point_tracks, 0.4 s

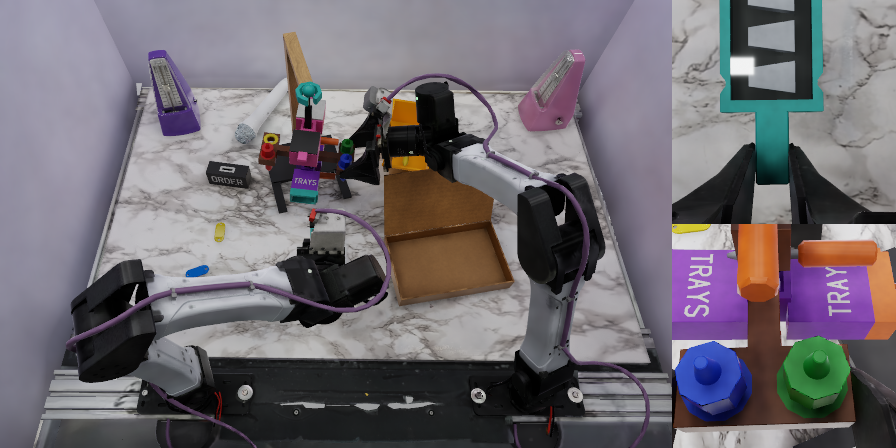R 22 -132 960, -97 2 23, 11 -84 53, 70. L -27 80 908, -5 -40 91, 100 0 5, 14. Camera 936, 1 -50 -87
0: (408.3, 153.8, 0.933)
1: (344.7, 175.0, 0.937)
2: (349.2, 139.8, 0.984)
10: (322.8, 302.2, 0.799)
11: (330.5, 266.8, 0.909)
12: (312.5, 266.8, 0.908)

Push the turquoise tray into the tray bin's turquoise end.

0: (408.2, 153.8, 0.933)
1: (345.0, 172.5, 0.940)
2: (348.8, 142.2, 0.981)
10: (284.5, 289.9, 0.791)
11: (300.5, 255.8, 0.899)
12: (289.5, 254.7, 0.900)
